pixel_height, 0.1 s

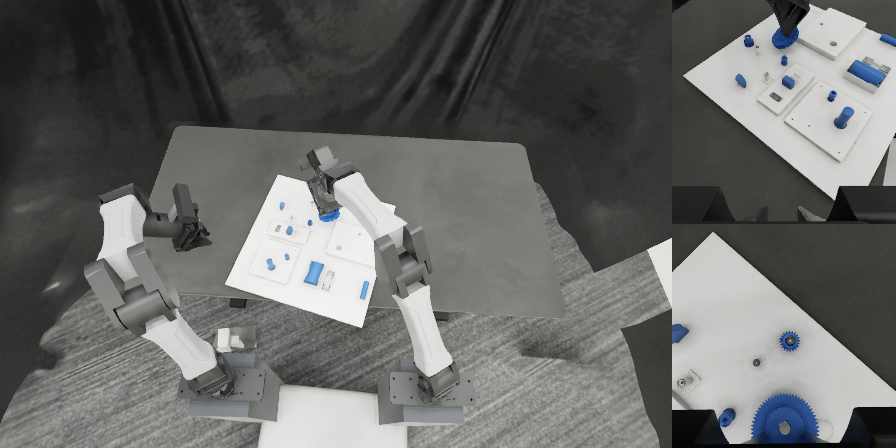R -10 908 548, -16 91 39, 91 -2 42, 29. L -326 855 432, 71 65 28, 37 -1 -93, 26. Camera 961, 1 87 49, 100 -1 0

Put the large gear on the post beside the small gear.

R331214042495496499471 L206239107500500500499
